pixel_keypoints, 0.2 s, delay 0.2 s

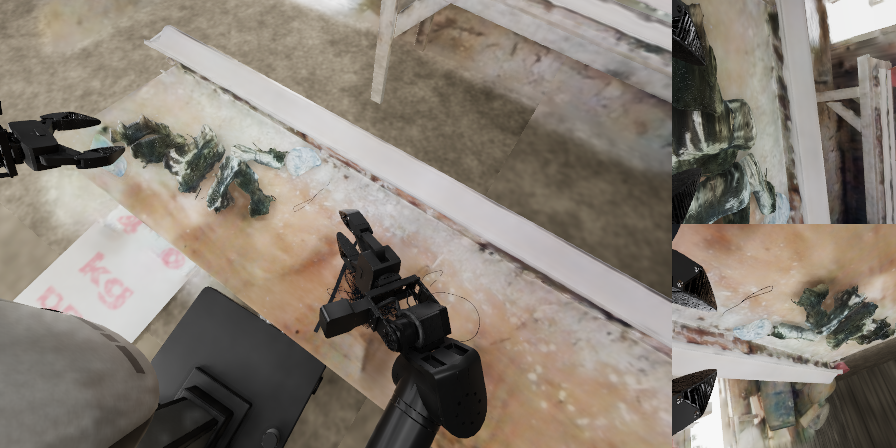R 10 0 628, -43 -59 68, 7 -77 -63, 55. L -485 -197 687, 56 -36 74, 72 66 -22, 92. Camera 755, -1 -36 -93

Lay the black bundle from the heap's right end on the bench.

R533535491502497492495455468
